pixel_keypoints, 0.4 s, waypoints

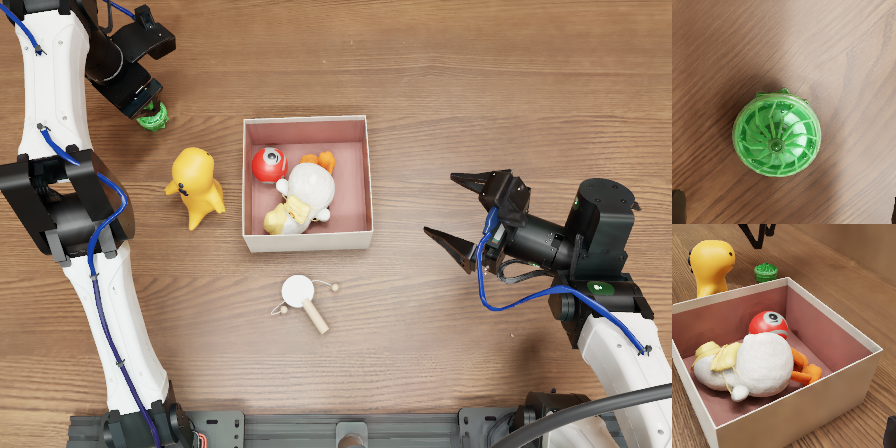R 142 -23 746, -84 -37 40, 48 -85 22, 77. L -308 -200 903, 11 20 97, 74 64 -21, 76. Camera 895, 1 -31 -95

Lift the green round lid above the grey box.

R701526500592524499627424501 L257255502318337502273282502
